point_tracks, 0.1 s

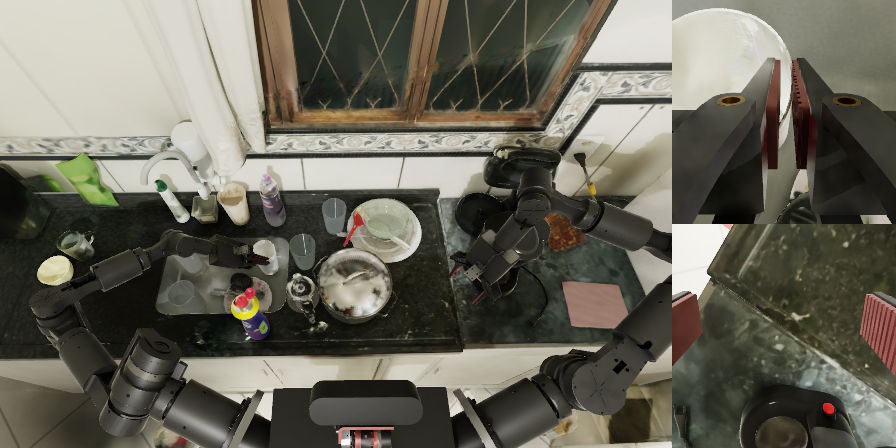R 347 179 1039, -13 59 80, -58 -69 43, 84. L -257 133 1362, 60 25 76, 20 88 -44, 6. Camera 1227, -1 -52 -86
0: (481.9, 267.5, 0.943)
1: (477.0, 304.4, 1.017)
2: (449.6, 275.2, 1.061)
10: (237.7, 254.9, 1.271)
11: (264.9, 264.5, 1.356)
12: (264.1, 257.8, 1.368)

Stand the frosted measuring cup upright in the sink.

0: (481.9, 267.4, 0.943)
1: (477.2, 304.6, 1.016)
2: (449.3, 274.9, 1.061)
10: (237.5, 255.4, 1.272)
11: (265.0, 268.0, 1.351)
12: (263.5, 255.3, 1.373)
